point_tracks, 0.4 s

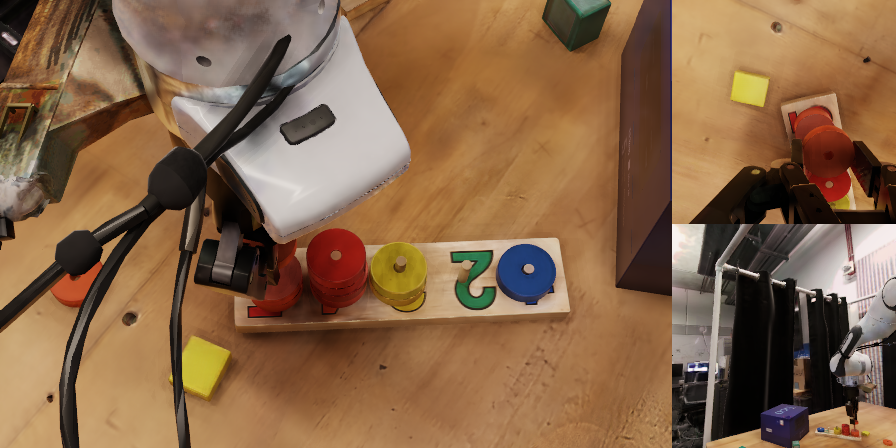R -39 8 560, 1 45 89, 22 -87 44, 36. Camera 581, 0 -45 -89
0: (251.9, 127.0, 0.452)
1: (257.6, 281.2, 0.548)
2: (281.4, 196.6, 0.572)

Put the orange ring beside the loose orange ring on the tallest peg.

0: (253.3, 133.1, 0.455)
1: (266.7, 258.9, 0.558)
2: (275.1, 228.5, 0.566)
